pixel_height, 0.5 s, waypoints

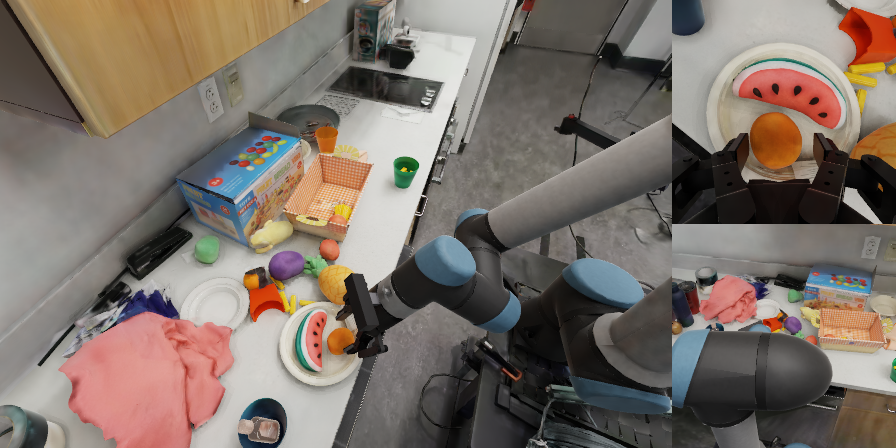R 21 626 266, -51 86 -2, -24 -12 96, 57. Camera 685, 0 74 67, 100 0 0

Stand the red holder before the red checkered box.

R287312089501598513527
